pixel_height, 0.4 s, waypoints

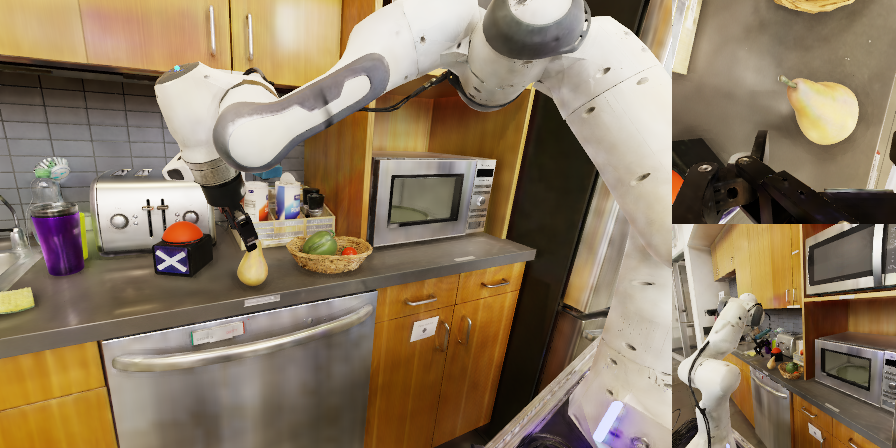R -189 231 662, 12 89 45, 59 30 -75, 87. Camera 500, 1 28 96, 100 -4 0

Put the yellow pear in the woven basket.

R240239271494497498500
